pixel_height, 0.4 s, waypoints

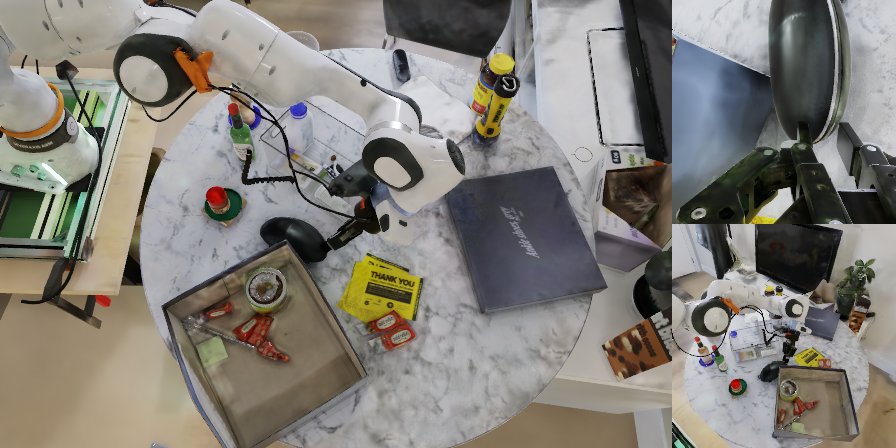R -15 926 420, -65 75 -13, 46 52 72, 26. Camera 974, 0 89 45, 100 0 0

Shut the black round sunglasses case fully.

R333237084519489481540
